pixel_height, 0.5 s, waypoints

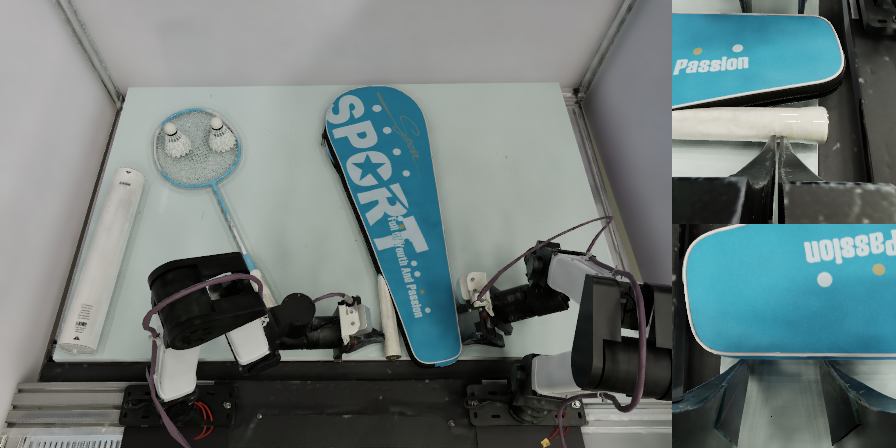R 217 929 325, -80 59 -2, -3 0 100, 56. L 59 922 302, 97 23 10, 10 1 -99, 0. Camera 947, -2 86 51, 100 2 0

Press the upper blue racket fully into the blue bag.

R464324021500500499501 L378337025
